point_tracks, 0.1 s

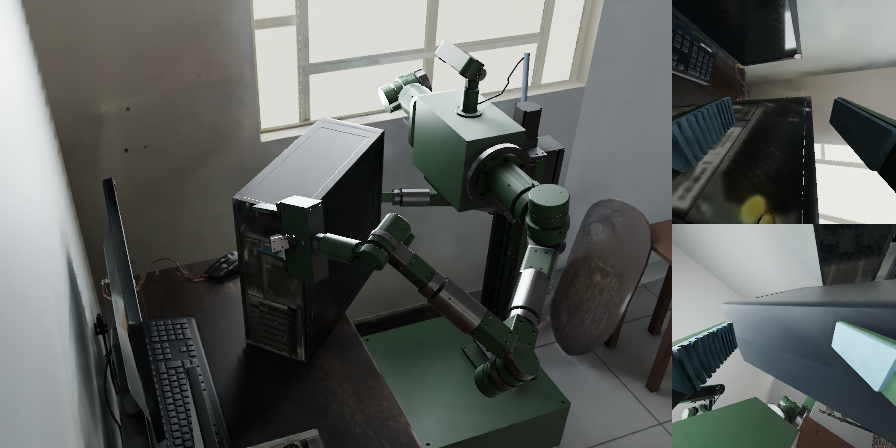R 3 -126 1941, -26 -3 -96, -15 99 1, 86. L -145 10 1424, -75 -17 64, -8 -93 -35, 85. Camera 1201, 0 -83 -56
0: (347.9, 181.9, 2.057)
1: (340.1, 158.9, 1.941)
2: (334.2, 197.1, 1.942)
10: (306.7, 240.0, 1.347)
11: (260.5, 204.1, 1.405)
12: (266.8, 252.9, 1.442)

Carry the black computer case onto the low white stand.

0: (349.7, 184.6, 2.061)
1: (340.4, 162.0, 1.946)
2: (336.4, 200.2, 1.946)
10: (307.7, 239.1, 1.345)
11: (261.7, 203.2, 1.404)
12: (267.0, 252.8, 1.439)
